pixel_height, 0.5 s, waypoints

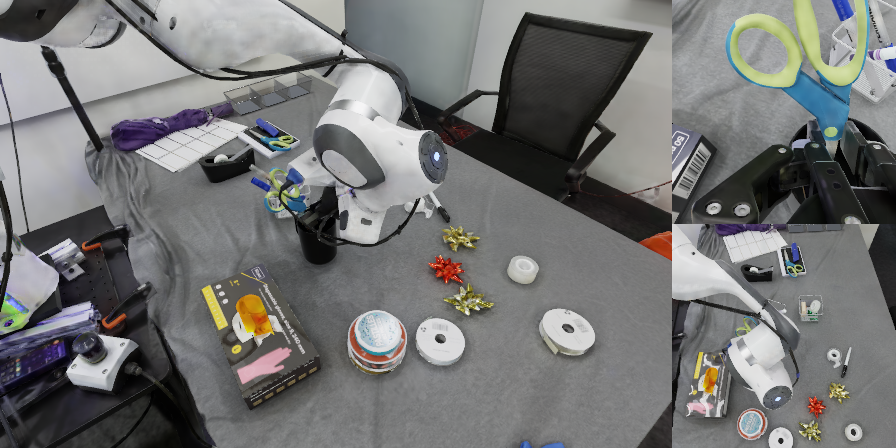R -81 495 580, -58 66 48, 64 0 77, 21. Camera 618, -3 67 74, 100 5 0

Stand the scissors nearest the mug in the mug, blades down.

R310214121500500500479
